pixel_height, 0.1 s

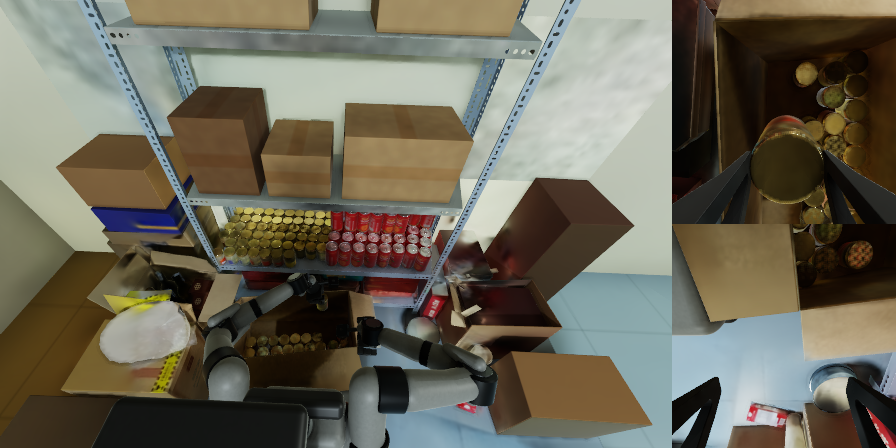R 132 1048 403, 1 100 1, 4 -1 100, 89. L -40 1067 596, 36 93 2, 8 -1 -100, 49. Camera 1038, 1 72 70, 100 -2 0

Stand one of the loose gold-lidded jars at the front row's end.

L318288028501481500481
